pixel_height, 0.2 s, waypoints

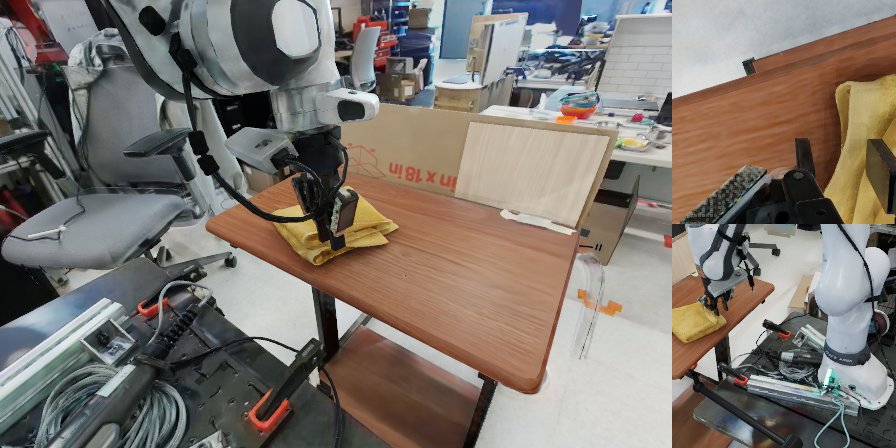R -28 285 409, 7 99 -10, -58 12 81, 34. Camera 332, -4 54 84, 100 7 0

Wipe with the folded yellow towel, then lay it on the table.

R330244038500500500501
